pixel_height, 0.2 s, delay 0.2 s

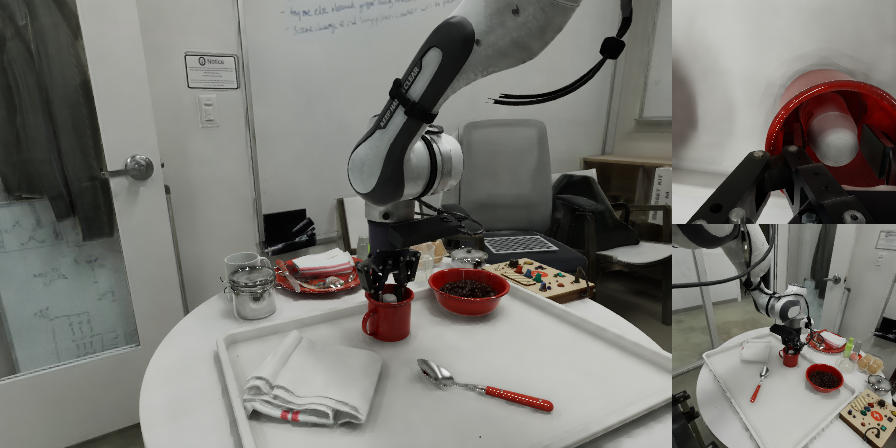R 86 340 693, -1 100 0, -85 -1 -53, 43. Camera 407, -1 26 97, 100 4 0

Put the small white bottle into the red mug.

R391275123500500500499
